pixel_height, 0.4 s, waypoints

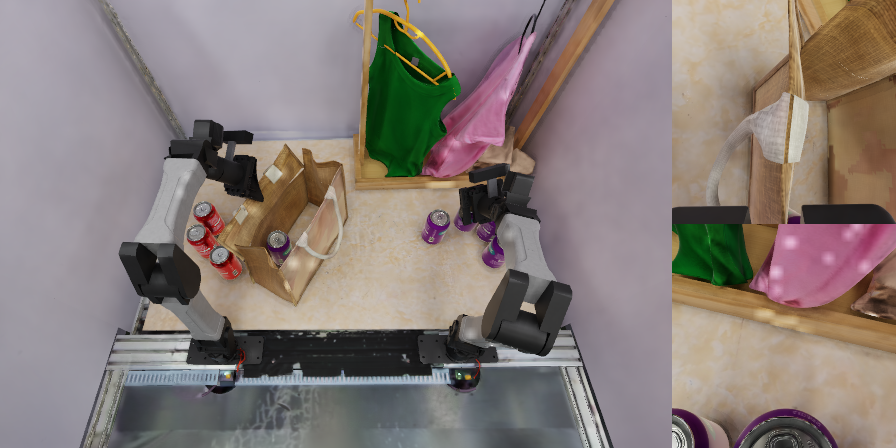R 360 815 506, -14 67 73, 97 -6 24, 62. L -226 730 504, 52 80 31, 83 -39 -40, 3. Camera 942, -3 86 50, 100 3 0

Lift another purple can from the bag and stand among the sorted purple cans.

R467221093493500506483 L259201209498501501497
